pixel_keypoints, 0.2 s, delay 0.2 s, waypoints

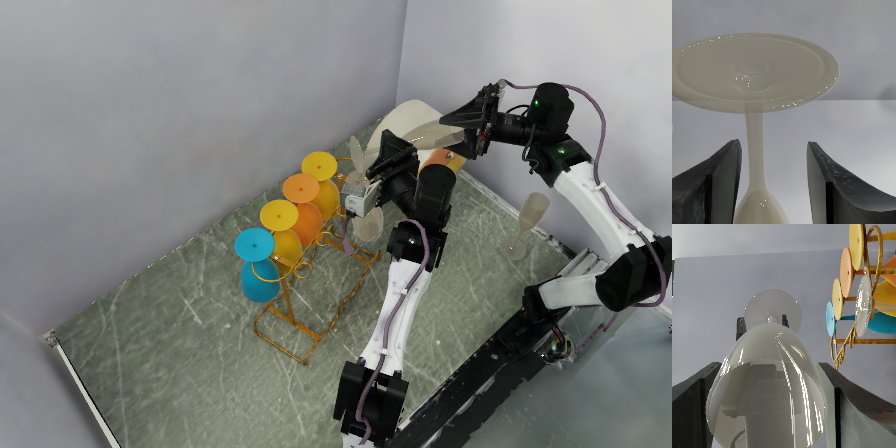R 210 -182 985, -97 -20 15, 0 58 81, 53. L 88 -147 946, -57 -68 47, -1 -56 -83, 38. Camera 1153, 0 -57 -82

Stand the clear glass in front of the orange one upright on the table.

R677374503618341509613373497 L605478487564396487559432491
